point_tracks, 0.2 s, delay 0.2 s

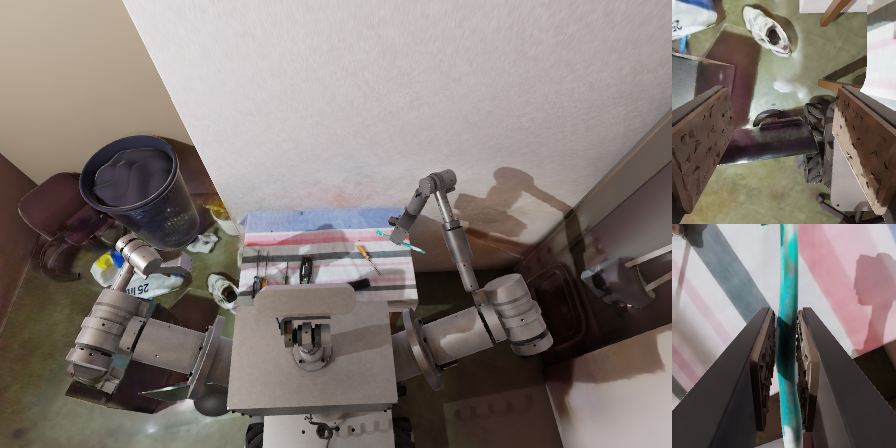R 214 53 1324, -15 54 83, 51 -68 53, 10. L -493 150 1187, 1 34 94, 100 -2 0, 50. Camera 1241, -1 -50 -87
0: (407.9, 220.2, 1.225)
1: (395.6, 242.2, 1.317)
2: (399.3, 236.2, 1.332)
10: (160.6, 262.6, 1.075)
11: (188.9, 271.8, 1.187)
12: (166.5, 272.3, 1.188)

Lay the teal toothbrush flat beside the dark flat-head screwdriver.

0: (392.0, 220.9, 1.221)
1: (380.6, 241.8, 1.315)
2: (383.4, 238.0, 1.325)
10: (160.6, 262.6, 1.075)
11: (188.8, 271.8, 1.187)
12: (166.6, 272.3, 1.188)
